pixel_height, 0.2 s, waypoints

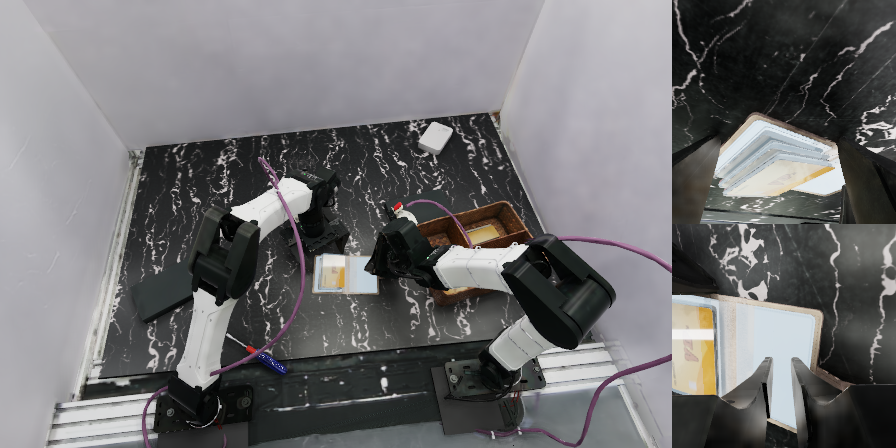R 69 867 430, -42 73 54, 89 46 7, 15. L -50 875 461, 3 100 -2, 83 -2 56, 88. Camera 891, -2 84 54, 100 2 0

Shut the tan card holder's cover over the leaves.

R375270010496499495501 L324257014500501500501
